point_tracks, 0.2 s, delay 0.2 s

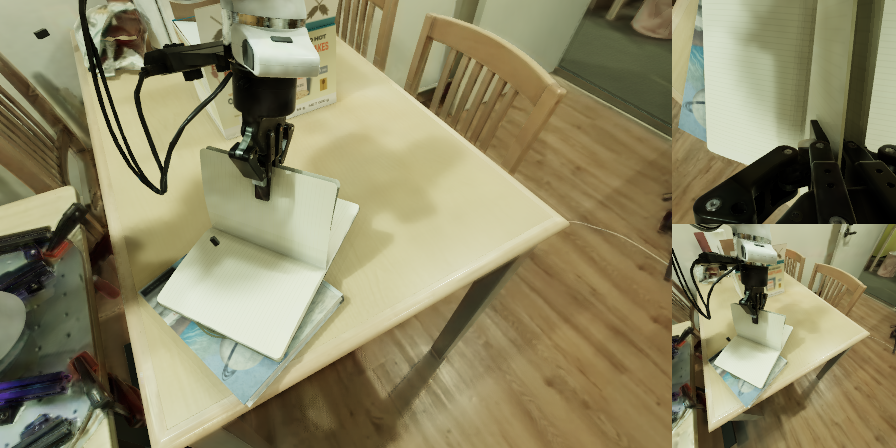R -101 -49 494, -12 81 57, 33 -51 79, 6. Camera 508, 0 -62 -78
0: (264.9, 104.2, 0.425)
1: (259.9, 193.7, 0.483)
2: (268.8, 185.8, 0.504)

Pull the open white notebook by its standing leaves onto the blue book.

0: (267.2, 106.9, 0.435)
1: (263.2, 192.5, 0.498)
2: (270.0, 186.1, 0.514)
